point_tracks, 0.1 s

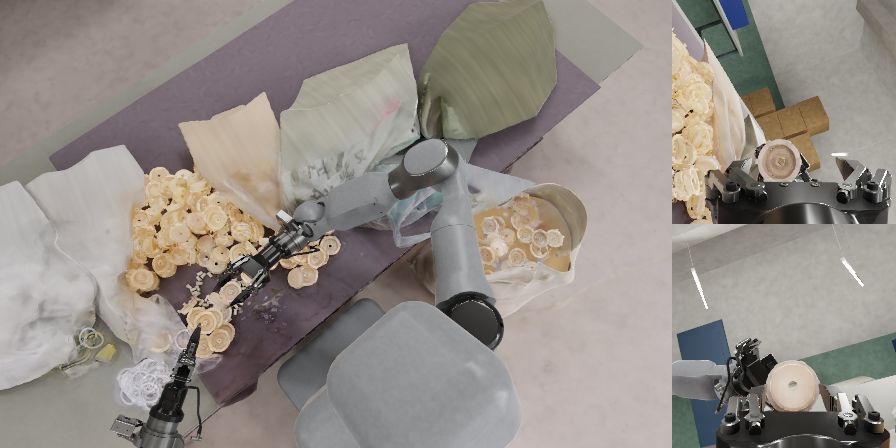R -261 170 957, -67 62 -41, -74 -51 43, 54. L -301 227 916, 28 -92 26, 31 -17 -94, 88. Camera 1201, 0 -30 -95
0: (261.2, 263.6, 1.007)
1: (232.7, 307.6, 0.941)
2: (212.5, 288.5, 0.973)
10: (178.4, 383.1, 0.885)
11: (199.2, 329.0, 0.866)
12: (199.2, 325.9, 0.967)

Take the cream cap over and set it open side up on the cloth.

0: (261.1, 263.6, 1.007)
1: (230.4, 305.5, 0.945)
2: (214.5, 290.4, 0.970)
10: (187.6, 375.6, 0.905)
11: (201.9, 322.3, 0.878)
12: (211.9, 320.5, 0.983)
